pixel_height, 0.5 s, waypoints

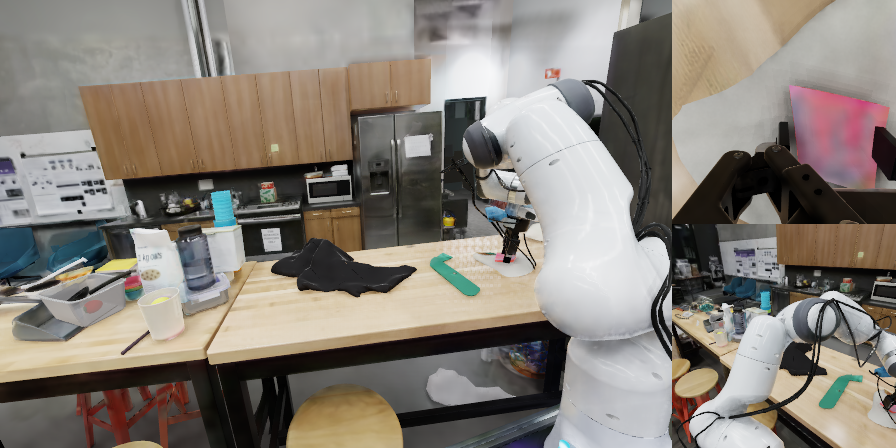R 593 429 937, -18 98 8, 42 0 91, 61. Camera 451, -2 25 97, 100 9 0

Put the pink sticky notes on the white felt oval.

R506253044500500500527
